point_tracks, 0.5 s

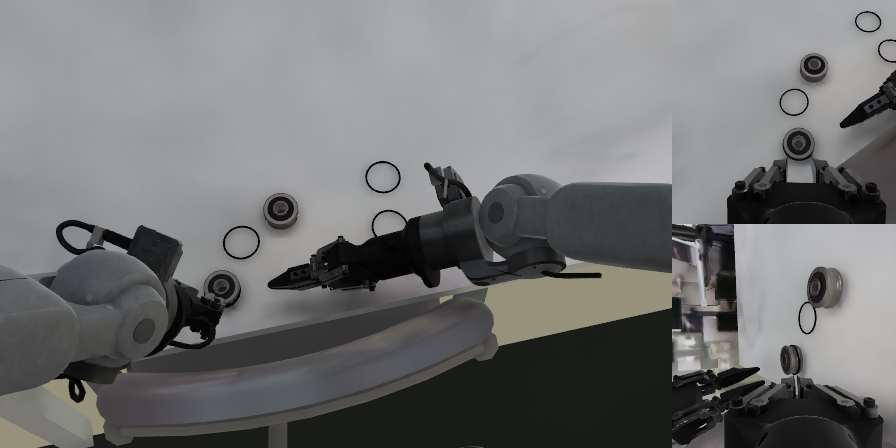R -70 70 1103, -90 24 36, 42 29 86, 6. L -147 84 1071, 15 1 99, 92 35 -15, 28. Camera 1093, 0 -36 -93
0: (370.4, 260.8, 1.060)
1: (270.3, 281.7, 1.092)
2: (280.8, 286.9, 1.114)
10: (170.9, 306.3, 0.952)
11: (224.7, 306.1, 1.068)
12: (186.3, 290.7, 1.074)

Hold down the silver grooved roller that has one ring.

0: (367.4, 260.9, 1.063)
1: (267.7, 282.0, 1.095)
2: (278.2, 287.1, 1.117)
10: (181.5, 294.3, 0.968)
11: (233.5, 295.5, 1.083)
12: (195.0, 280.2, 1.090)
